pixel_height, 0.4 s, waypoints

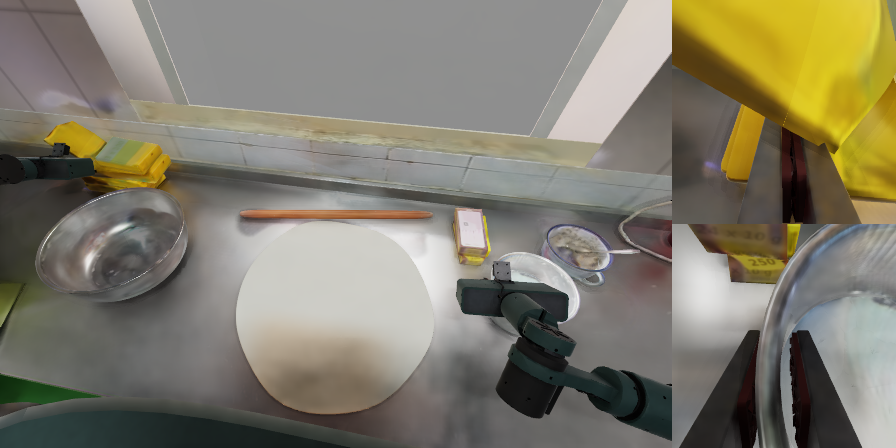R 309 578 321, 22 72 66, 97 -15 -16, 10. L -670 548 667, 3 58 81, 100 0 -4, 0. Base. Head 10 50. Camera 648, -1 77 64, 100 1 0

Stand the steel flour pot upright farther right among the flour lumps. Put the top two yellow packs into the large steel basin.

R496281086499501501490 L080165113500500499500 B500500499 E500500
